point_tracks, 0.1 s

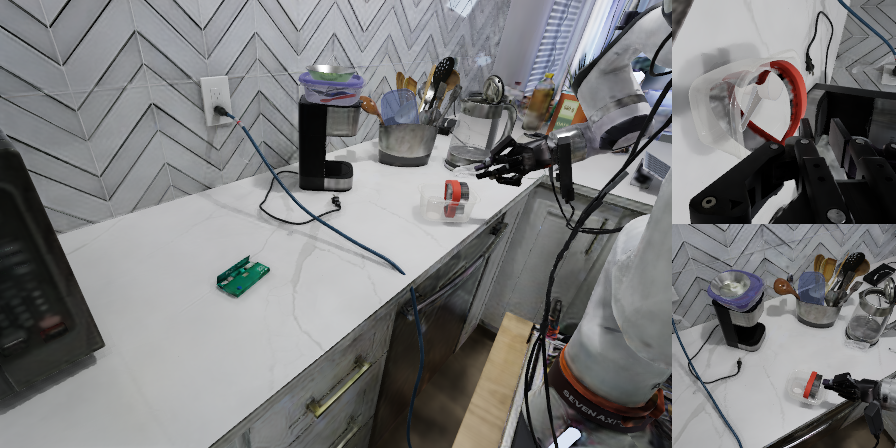R 365 -132 853, -92 27 29, -38 -80 -46, 21. Camera 458, 5 -85 -53
0: (532.5, 156.1, 0.818)
1: (482.3, 178.7, 0.862)
2: (479.3, 164.6, 0.843)

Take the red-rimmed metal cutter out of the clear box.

0: (518.9, 167.2, 0.833)
1: (470.4, 189.4, 0.877)
2: (467.0, 175.5, 0.858)
